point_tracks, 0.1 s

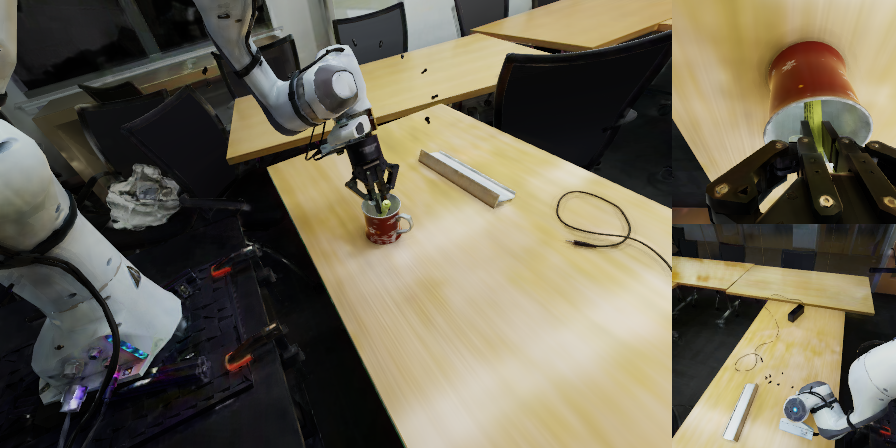R 108 -41 725, 33 90 30, 90 -39 18, 15. Camera 558, -17 -73 -67
0: (366.6, 157.6, 0.689)
1: (375.1, 209.4, 0.722)
2: (388.3, 203.8, 0.728)

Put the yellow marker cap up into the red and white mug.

0: (365.4, 154.1, 0.686)
1: (370.3, 208.0, 0.716)
2: (390.6, 199.3, 0.726)
